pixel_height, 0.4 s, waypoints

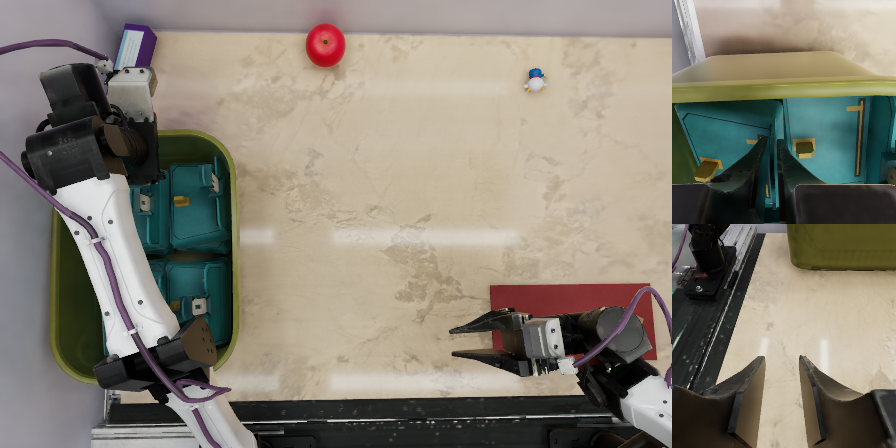R 215 710 -97, -99 7 -12, -11 2 99, 30. L -260 720 169, -1 95 30, 100 0 2, 3. Camera 870, 4 99 12, 100 -4 0

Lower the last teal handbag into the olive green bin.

R460343160500500500499 L150165150504498501497
